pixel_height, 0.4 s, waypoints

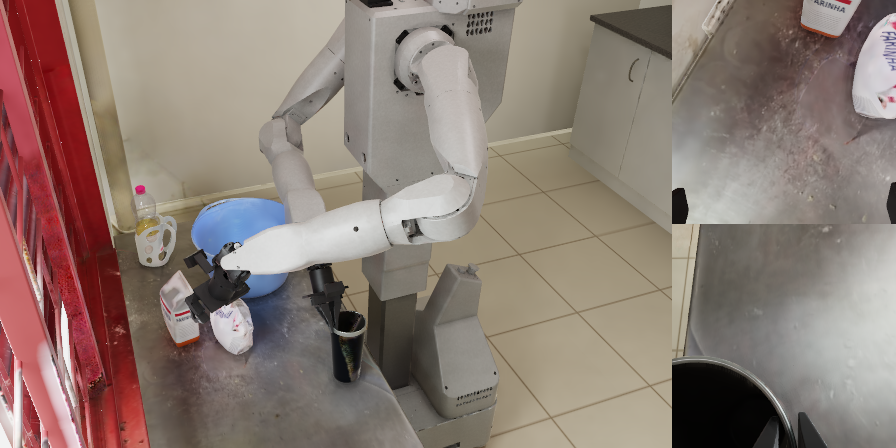R -6 1136 1221, 23 74 -63, -94 1 -34, 9. L -281 1028 1171, -38 86 33, 66 0 76, 90. Base. Head 0 61. Camera 1307, 0 56 83, 100 0 0

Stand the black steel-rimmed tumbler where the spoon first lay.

R333329170499500500491 L211307279500500500501 B500500500
